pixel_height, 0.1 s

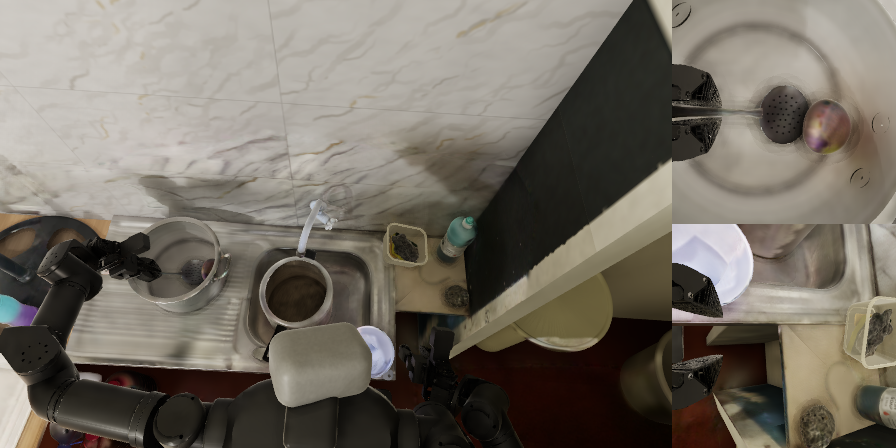R 245 1161 207, -4 84 54, 99 11 -9, 39. L -533 1198 438, 35 93 12, 29 1 -96, 9. Camera 1280, 2 89 46, 100 -2 0

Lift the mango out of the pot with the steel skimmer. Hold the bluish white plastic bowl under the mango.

R421346131505502498501 L161274075500501496491
